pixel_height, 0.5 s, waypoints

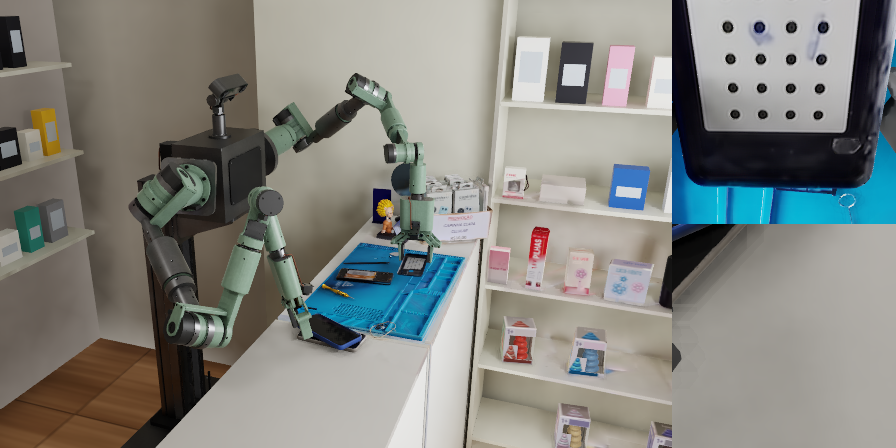R -78 757 1333, 27 96 -11, 32 -20 -93, 75. L 238 762 1773, 2 100 -1, -96 2 26, 72. Camera 804, 0 34 94, 100 0 0

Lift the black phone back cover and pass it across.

R303332047 L384258080473476558495
